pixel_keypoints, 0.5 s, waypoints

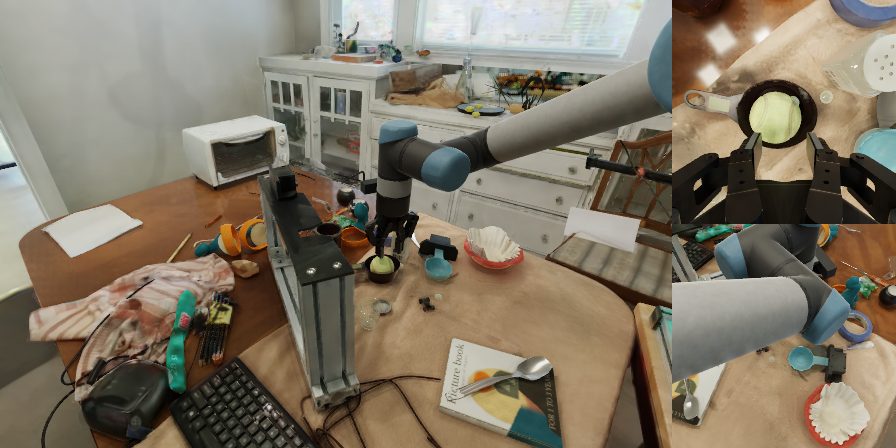R 130 60 836, 2 86 51, 94 -20 29, 41. Camera 579, -2 -86 -51

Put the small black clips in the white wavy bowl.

R599527410582596421603591412
